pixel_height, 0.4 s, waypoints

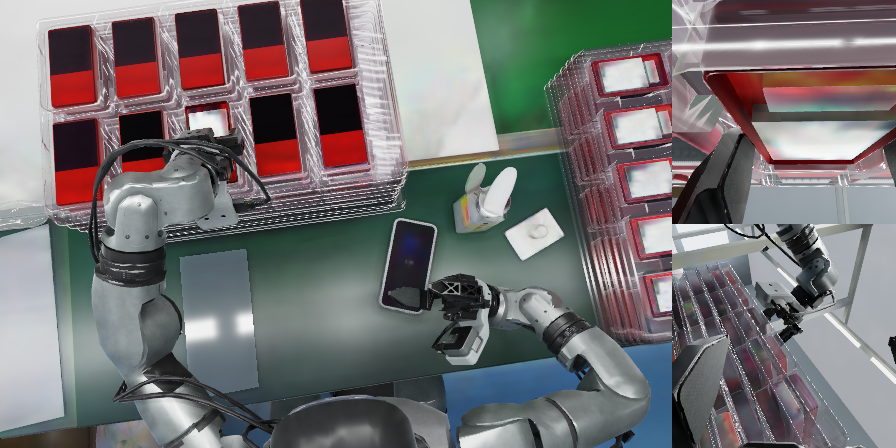R 105 672 26, -88 -46 10, 47 -88 9, 81. L -164 623 223, -9 80 60, -99 1 -15, 59. Camera 864, 0 99 17, 100 0 0

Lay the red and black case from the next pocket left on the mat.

R415291193500500500501 L210138240500501500517
